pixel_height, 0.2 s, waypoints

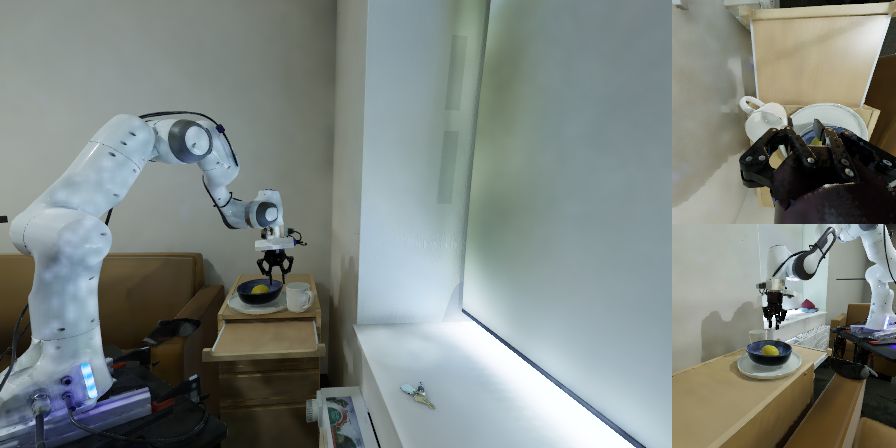R -220 389 1277, 7 100 2, -99 7 -10, 42. Camera 516, 0 13 99, 100 0 0

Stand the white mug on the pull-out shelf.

R284276141497498502501
